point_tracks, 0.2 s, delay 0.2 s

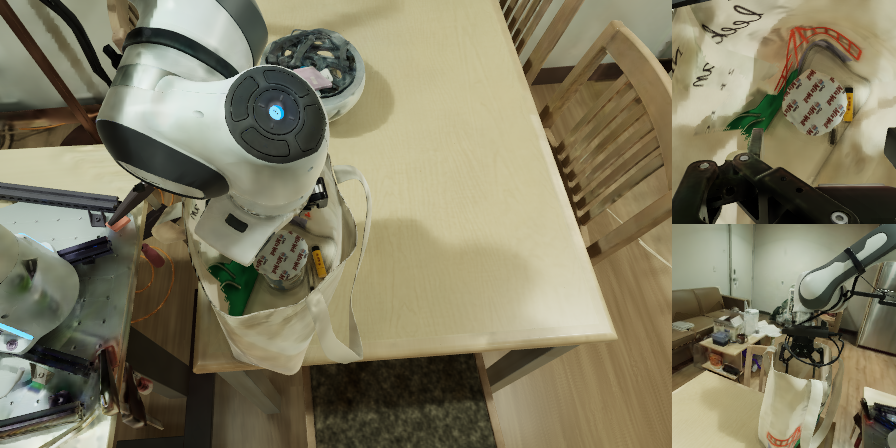R -96 -10 660, -16 19 97, 96 -21 20, 88. Camera 852, -1 -47 -88
0: (268.5, 195.1, 0.544)
1: (227.3, 224.5, 0.650)
2: (304.4, 208.6, 0.671)

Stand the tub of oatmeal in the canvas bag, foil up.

0: (261.7, 165.0, 0.487)
1: (219.5, 205.8, 0.592)
2: (303.5, 186.3, 0.613)
